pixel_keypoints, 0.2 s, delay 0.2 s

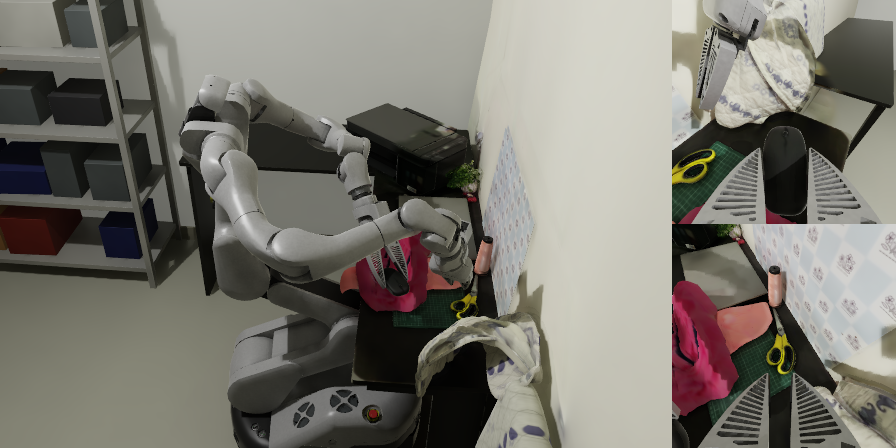R 323 155 1653, 28 42 86, 86 29 -42, 27. L 157 150 1694, 33 92 -20, -90 25 -35, 58. Base. Camera 1236, 0 -83 -56

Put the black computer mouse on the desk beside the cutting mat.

R616562500614584499629591501 L539546493543613494565602492 B500500500
